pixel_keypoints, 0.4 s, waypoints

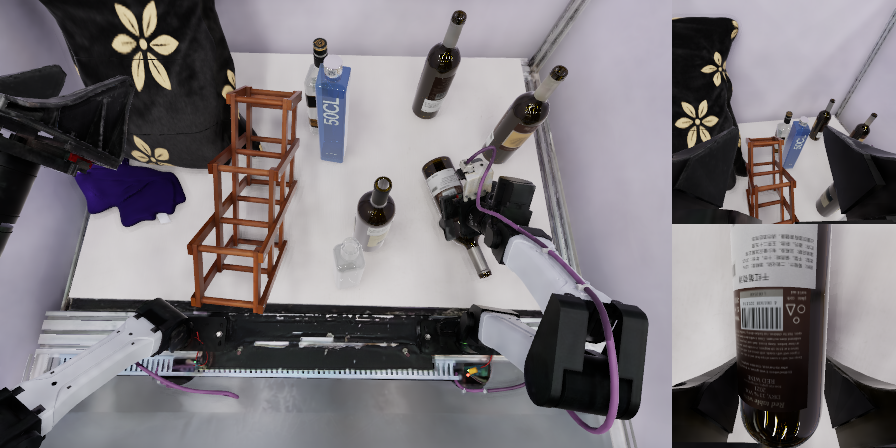R 283 -16 854, -20 -33 92, 95 -29 10, 74. L -240 -137 346, 30 -94 13, 92 25 -31, 84. Camera 830, 0 -33 -94

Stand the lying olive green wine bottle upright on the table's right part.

R664508421624496444647482433 L196461499
